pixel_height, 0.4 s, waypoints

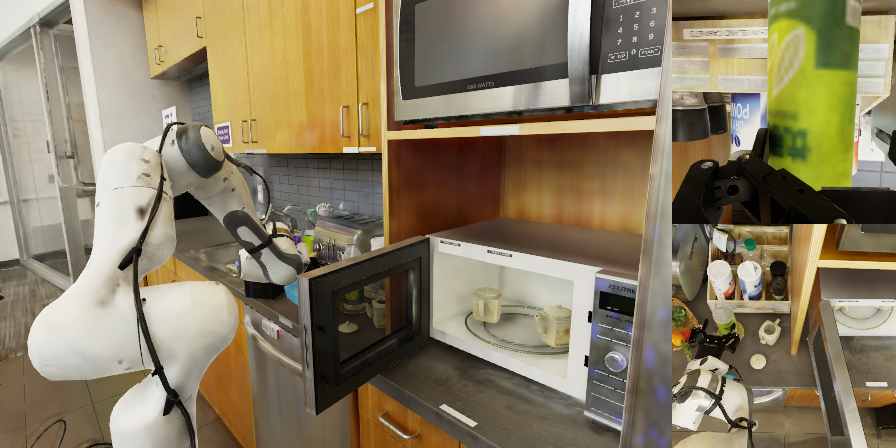R 22 386 1237, 86 22 46, -48 1 88, 86. Camera 504, -1 19 98, 100 4 0

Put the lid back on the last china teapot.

R331271132494511514461
